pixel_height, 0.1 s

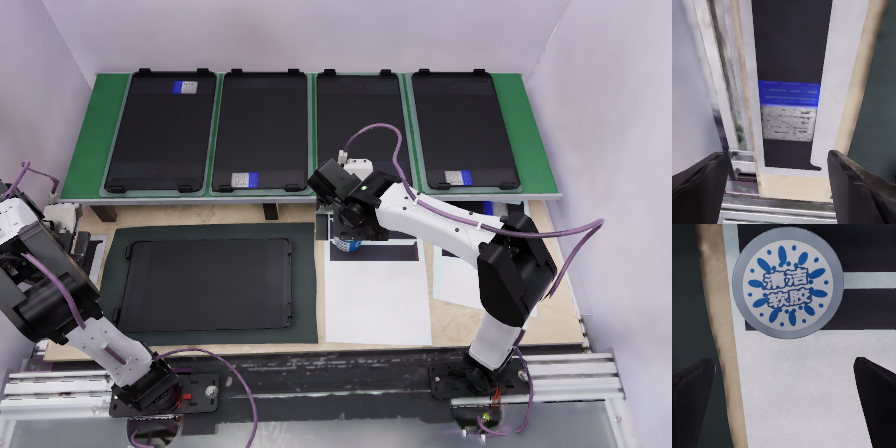R 55 859 469, 0 89 46, 100 0 1, 89. L -529 910 373, -9 99 7, 100 9 4, 64. Camera 963, 3 87 50, 100 -3 0

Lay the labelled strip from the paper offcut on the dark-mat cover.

R351233107503497500501 L065284047501501499499
